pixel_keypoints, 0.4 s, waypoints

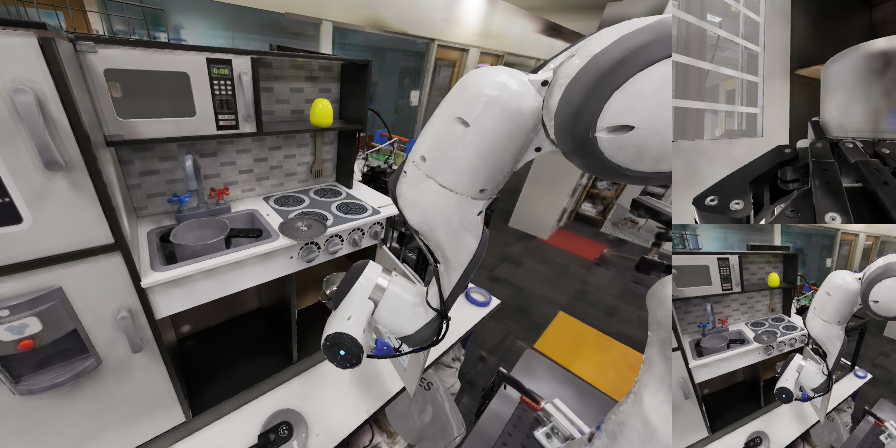R 76 176 776, 19 -7 98, -97 -14 18, 5. Camera 859, 5 -88 -48

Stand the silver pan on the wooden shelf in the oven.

R516587597522572585518570582
